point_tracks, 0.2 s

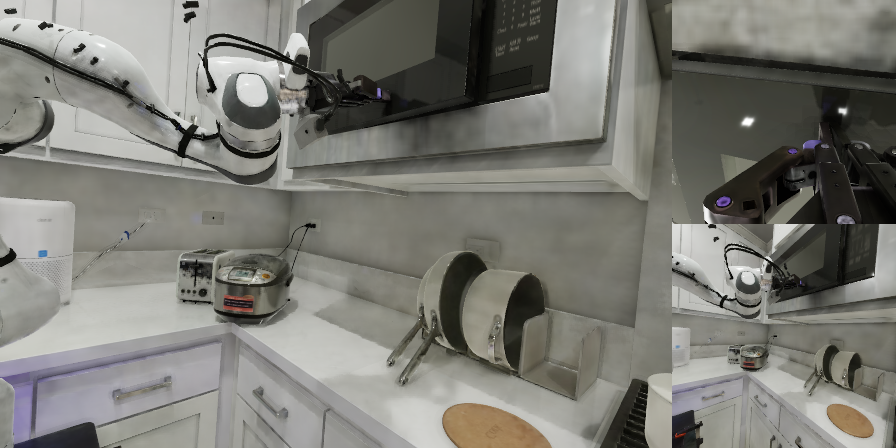R 96 -257 658, 95 -5 32, -33 -7 94, 0. Camera 389, 8 -100 -3
0: (326.7, 92.0, 0.619)
1: (385.7, 95.2, 0.648)
2: (381.1, 98.1, 0.667)

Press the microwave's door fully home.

0: (335.1, 89.1, 0.623)
1: (393.1, 91.2, 0.653)
2: (388.2, 94.4, 0.672)
